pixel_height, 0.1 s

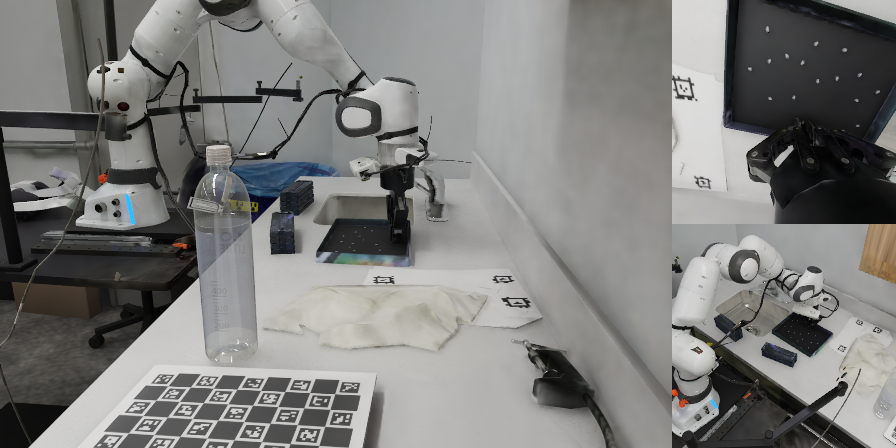R 132 367 1154, 0 100 0, -7 0 100, 17. Camera 387, 0 28 96, 100 1 0

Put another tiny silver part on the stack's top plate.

R396238018500499500483
